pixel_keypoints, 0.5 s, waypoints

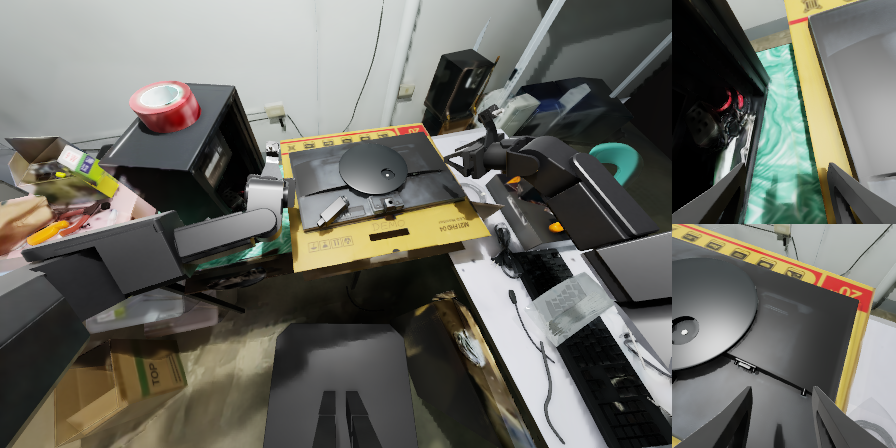R 303 -176 550, -46 -29 84, 80 -54 26, 41. L -161 -92 562, -20 -22 95, 98 4 21, 57. Base. Camera 626, 1 -49 -87

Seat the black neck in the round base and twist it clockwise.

R634355567578387507585362531 L451462364489464363464446416
